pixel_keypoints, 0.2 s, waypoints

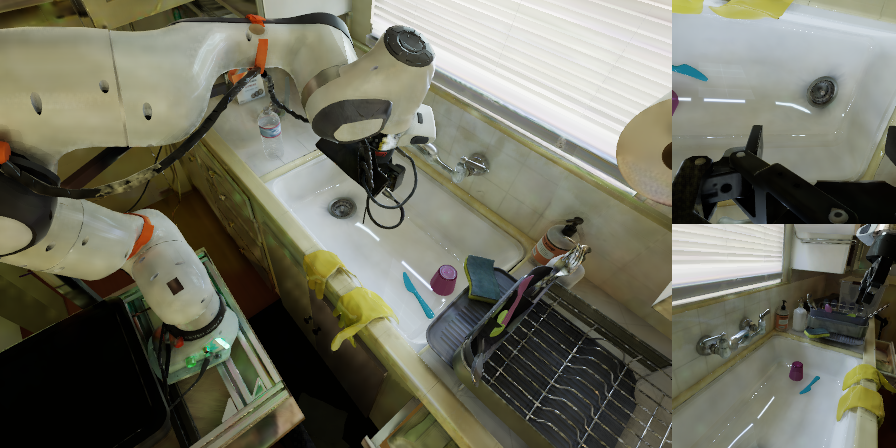R 62 -105 747, -8 34 94, -72 -67 18, 89. Camera 1006, 0 -61 -79

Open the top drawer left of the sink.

R535383530542456520507410523
